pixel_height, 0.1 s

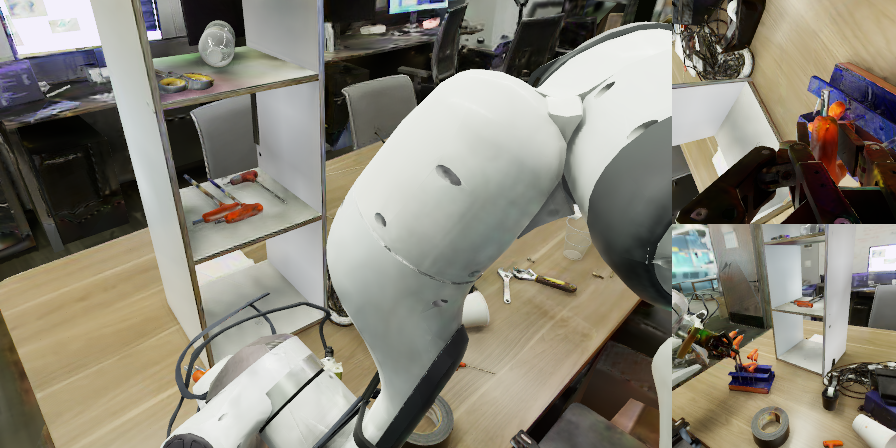R -71 633 482, 19 65 74, -10 76 -64, 21. Camera 836, 0 53 85, 100 0 0

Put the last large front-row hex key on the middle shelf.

R293380247498501495479
